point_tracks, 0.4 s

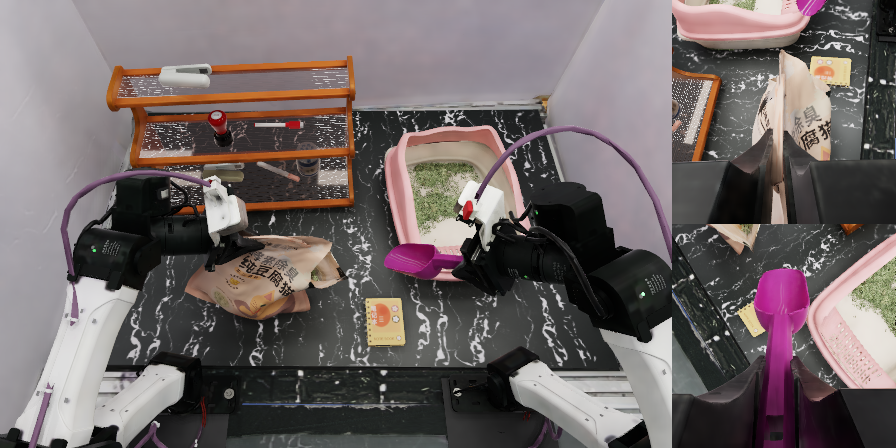R 190 60 687, -64 -5 77, 53 -75 39, 20. L -127 29 734, 90 -2 44, 21 90 -37, 6. Camera 934, -1 -51 -86
0: (539.6, 274.5, 0.595)
1: (456.0, 274.3, 0.679)
2: (467.2, 253.2, 0.695)
10: (179.8, 245.1, 0.681)
11: (258.8, 249.1, 0.729)
12: (256.5, 234.4, 0.739)

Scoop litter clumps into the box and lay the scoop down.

0: (520.1, 273.3, 0.656)
1: (438.3, 271.4, 0.715)
2: (441.4, 261.2, 0.725)
10: (184.0, 249.1, 0.691)
11: (261.0, 253.3, 0.741)
12: (259.4, 242.1, 0.749)
